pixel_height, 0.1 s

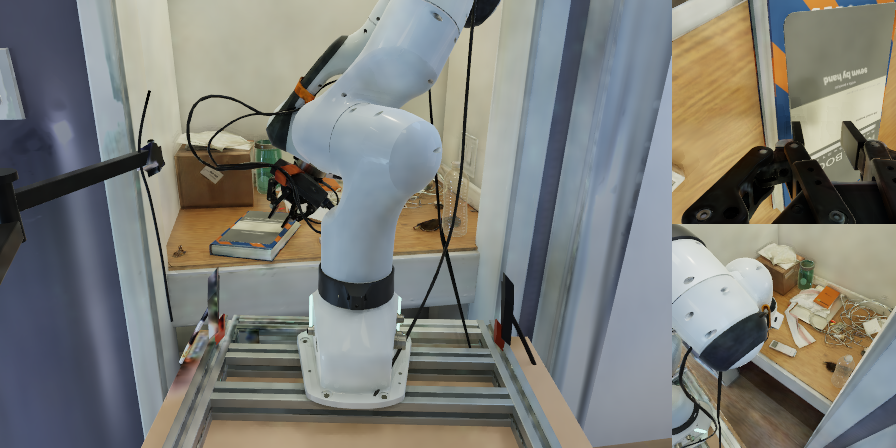R -143 439 1164, -50 84 21, -81 -54 24, 36. Camera 506, 0 36 93, 100 0 0

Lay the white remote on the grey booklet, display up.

R284219067500497493499
